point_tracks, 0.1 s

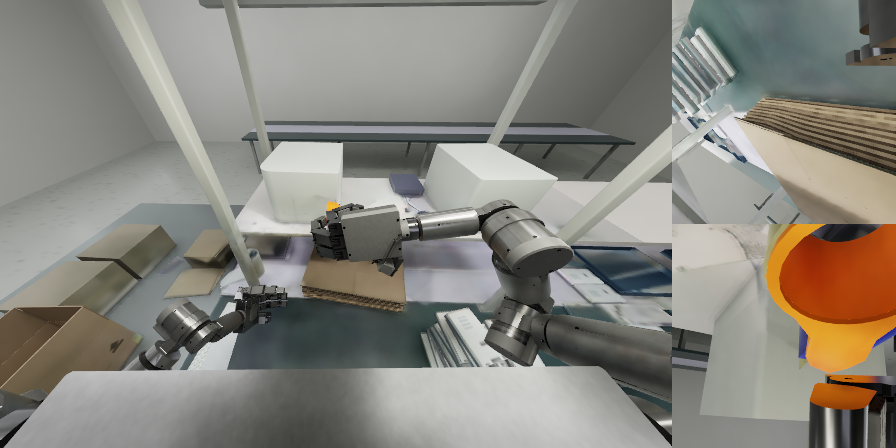R 33 15 468, -7 -17 98, 94 31 12, 80, tips -58 -50 146, -86 -145 147, -58 -157 143, -6 -90 64. L -199 279 691, 97 -21 15, 1 60 80, 128, tips -62 47 147, -94 191 126, -73 218 120, -11 105 32. Base. Camera 860, 0 -76 -65
0: (358.1, 243.0, 0.350)
1: (330.2, 223.9, 0.462)
2: (367.6, 236.2, 0.474)
3: (-0.058, -0.050, 0.146)
4: (-0.086, -0.145, 0.147)
5: (-0.058, -0.157, 0.143)
6: (-0.006, -0.090, 0.064)
10: (248.1, 309.0, 0.673)
11: (286.4, 305.0, 0.750)
12: (276.6, 293.8, 0.631)
13: (-0.062, 0.047, 0.147)
14: (-0.094, 0.191, 0.126)
15: (-0.073, 0.218, 0.120)
16: (-0.011, 0.105, 0.032)
base: (0.000, 0.000, 0.000)

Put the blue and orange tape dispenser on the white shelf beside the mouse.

0: (361.0, 220.6, 0.424)
1: (351.7, 212.8, 0.545)
2: (371.6, 222.4, 0.540)
5: (-0.057, -0.156, 0.143)
